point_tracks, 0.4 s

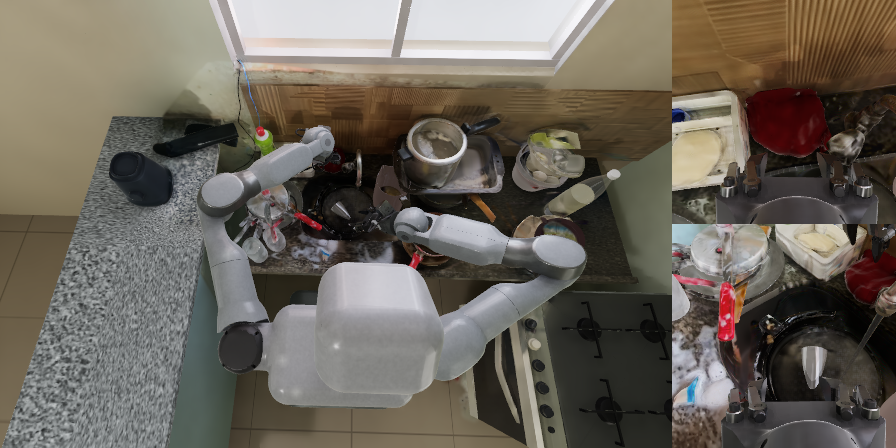R 72 -21 1175, -49 -7 87, 60 -75 28, 61. L -31 -249 1250, 7 -4 100, 99 15 -7, 58. Camera 1197, -1 -35 -94
0: (374.5, 220.2, 1.070)
1: (348.9, 226.5, 1.163)
2: (361.6, 210.3, 1.186)
10: (325.0, 155.8, 1.130)
11: (338.0, 162.4, 1.247)
12: (318.5, 159.7, 1.252)

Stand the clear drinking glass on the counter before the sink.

0: (390.8, 226.9, 1.032)
1: (361.7, 234.6, 1.122)
2: (376.9, 214.4, 1.149)
10: (322.2, 159.1, 1.128)
11: (338.7, 166.7, 1.239)
12: (319.0, 160.5, 1.252)
